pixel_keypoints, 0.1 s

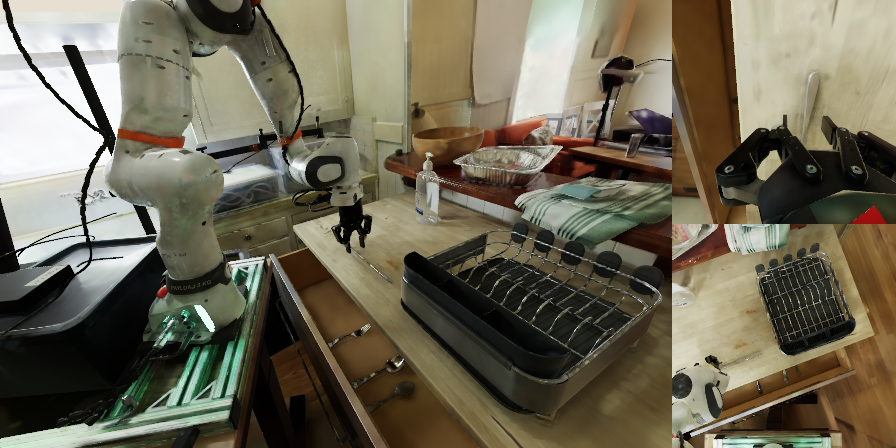R 63 75 882, 14 91 38, 86 -30 41, 50. Camera 497, -11 -89 -44

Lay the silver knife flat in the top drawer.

R511479526507537511528525514
